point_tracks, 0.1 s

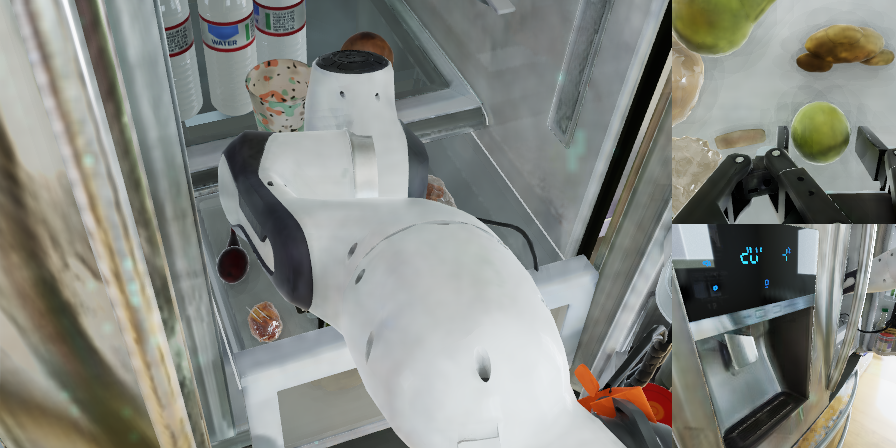R 7 114 935, -1 77 64, -96 18 -23, 54. Camera 812, 1 -68 -74
0: (343.6, 243.2, 0.858)
1: (370.5, 311.5, 0.944)
2: (312.6, 324.1, 0.926)

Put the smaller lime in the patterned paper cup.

0: (344.1, 247.5, 0.857)
1: (371.1, 313.6, 0.945)
2: (313.6, 327.3, 0.927)
